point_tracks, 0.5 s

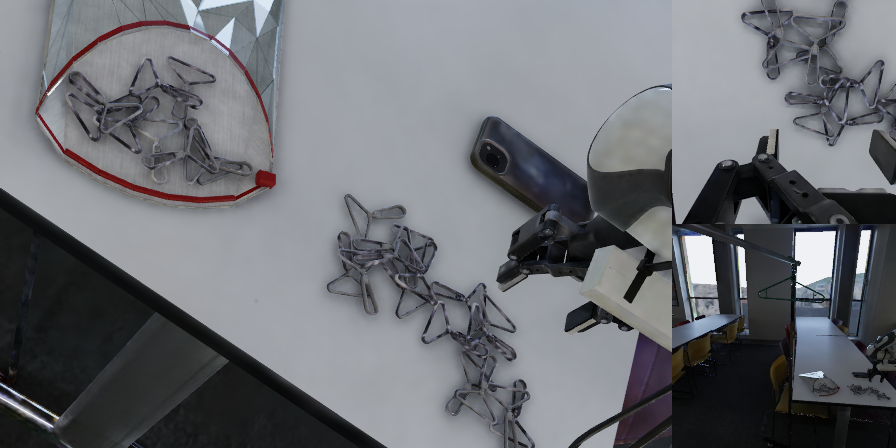R 179 69 888, -48 44 76, -83 -51 -23, 72. Camera 696, 47 -44 -76
0: (633.4, 245.0, 0.797)
1: (578.7, 327.8, 0.899)
2: (496.7, 276.5, 0.878)

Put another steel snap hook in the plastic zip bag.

0: (610.5, 263.5, 0.812)
1: (559.2, 342.8, 0.914)
2: (478.2, 292.8, 0.893)
